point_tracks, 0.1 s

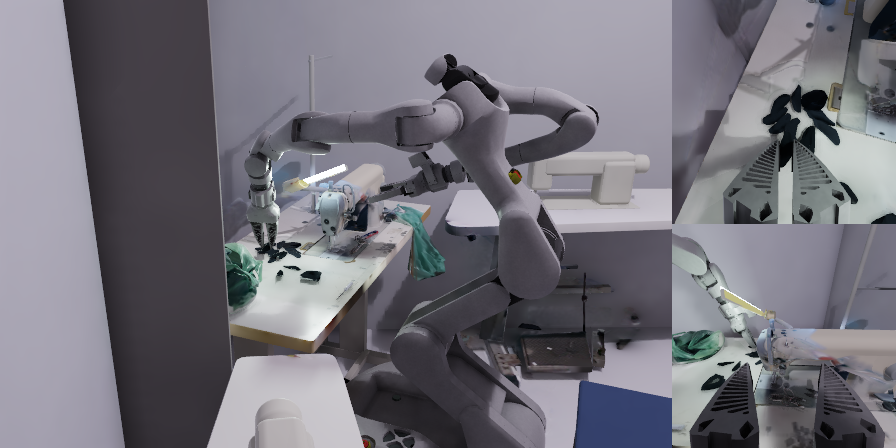R 138 -98 2110, -87 24 44, 35 -33 88, 119. L -231 66 2123, 1 78 63, 99 7 -10, 22. Camera 840, 0 -94 -34
0: (410.6, 184.7, 2.057)
1: (371.1, 200.5, 2.049)
2: (383.4, 188.6, 2.171)
10: (264.1, 215.6, 2.047)
11: (272.9, 244.3, 2.121)
12: (260.7, 243.4, 2.125)

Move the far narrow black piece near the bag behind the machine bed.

10: (265.0, 218.3, 2.048)
11: (273.3, 246.0, 2.125)
12: (261.5, 245.8, 2.126)
